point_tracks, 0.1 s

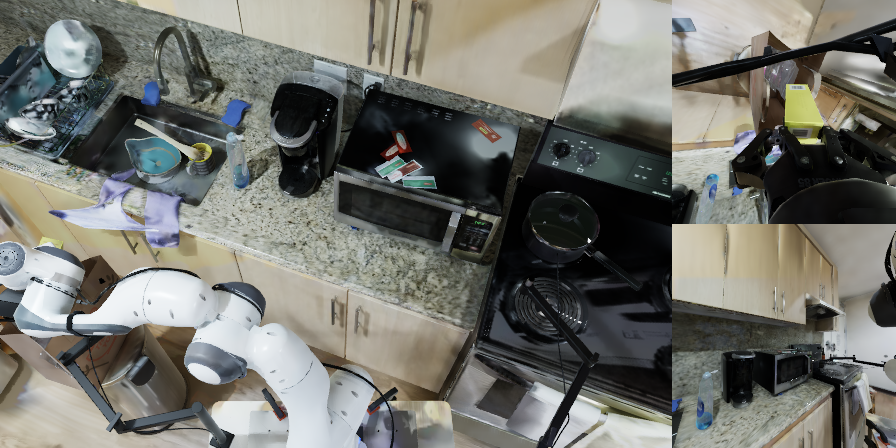R -755 153 1484, -29 24 92, -94 -24 -24, 46. Camera 1617, 0 -53 -85
0: (27.4, 277.1, 1.373)
1: (50.5, 287.5, 1.492)
2: (22.5, 281.9, 1.476)

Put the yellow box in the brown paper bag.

0: (27.4, 280.8, 1.383)
1: (42.8, 289.8, 1.497)
2: (31.4, 287.3, 1.491)
